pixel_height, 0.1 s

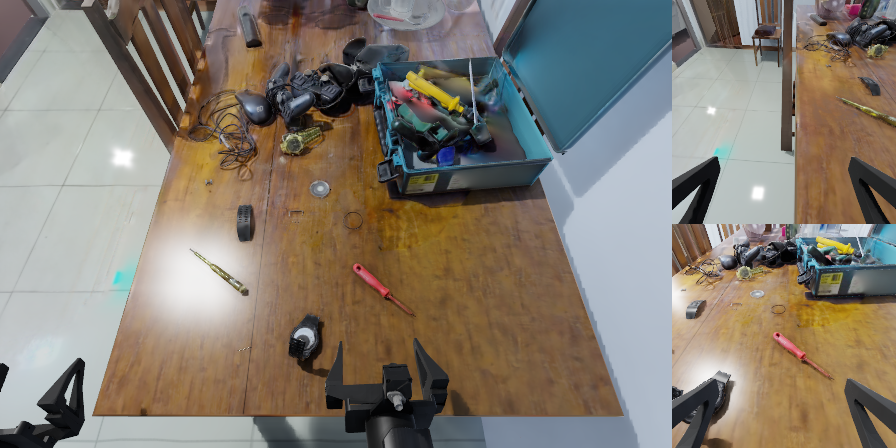R 56 495 82, -4 36 93, 100 0 4, 99. L -398 496 55, -6 35 93, 100 -1 7, 99. Base. Camera 611, 0 87 49, 100 0 0

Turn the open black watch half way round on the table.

R379350117 L038371116 B510502500
